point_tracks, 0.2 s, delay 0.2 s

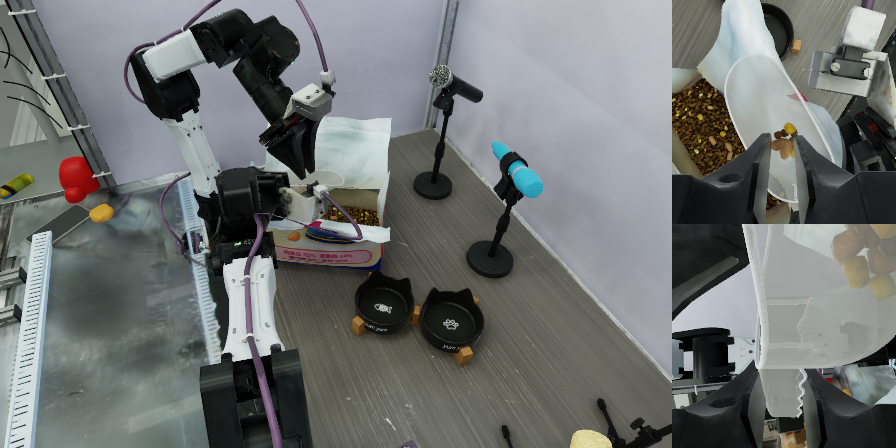R -150 -85 819, 14 -57 81, 11 82 55, 26. L -51 -97 771, 57 80 19, -61 57 -55, 15. Camera 843, 0 -70 -72
0: (233.8, 213.2, 0.722)
1: (252.0, 166.4, 0.807)
2: (257.4, 188.4, 0.832)
10: (265.2, 109.5, 0.748)
11: (300.0, 173.4, 0.761)
12: (313.3, 163.2, 0.780)

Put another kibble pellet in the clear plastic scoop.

0: (233.6, 213.3, 0.722)
1: (253.5, 172.7, 0.814)
2: (255.8, 182.3, 0.825)
10: (265.4, 107.3, 0.748)
11: (300.3, 171.1, 0.760)
12: (313.5, 161.2, 0.780)
